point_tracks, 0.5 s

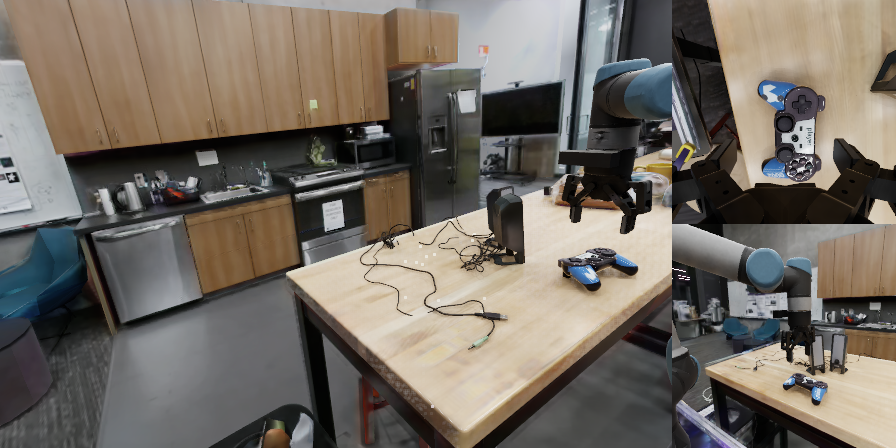R 540 1 668, 10 95 29, -38 -24 90, 85. Camera 383, -10 -95 -30
0: (607.9, 166.0, 0.632)
1: (629.3, 231.2, 0.621)
2: (572.9, 218.9, 0.714)

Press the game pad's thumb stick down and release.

0: (608.2, 163.9, 0.631)
1: (629.6, 229.2, 0.620)
2: (573.0, 217.0, 0.714)
